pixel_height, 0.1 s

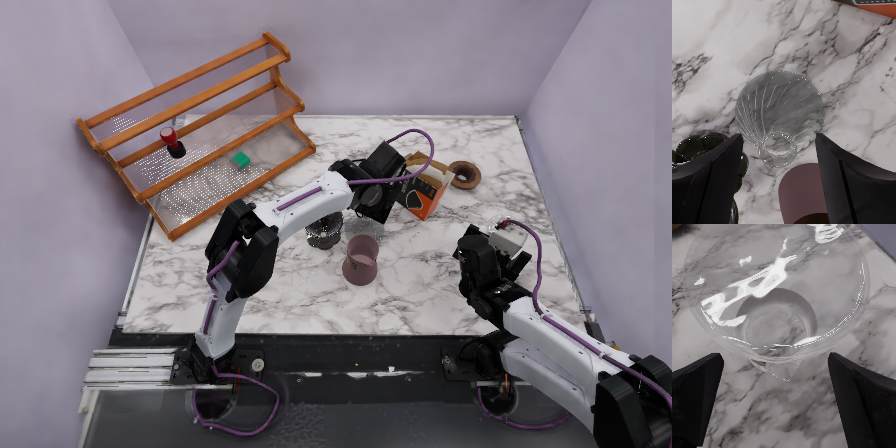R 378 782 361, 56 38 74, 81 -6 -58, 89. L 88 758 467, 26 85 46, 87 0 -49, 60. Camera 852, 0 87 49, 100 0 0

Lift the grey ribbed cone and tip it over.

R492252099506507502501 L368213084497501502499
